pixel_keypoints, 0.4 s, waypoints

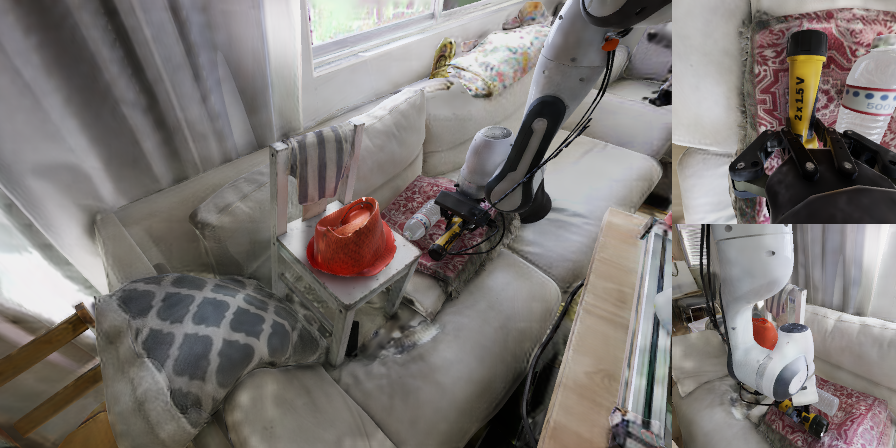R 369 18 1011, -1 68 73, -76 -48 44, 41. Camera 900, -6 -73 -69

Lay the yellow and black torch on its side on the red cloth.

R629467501622512509614505494
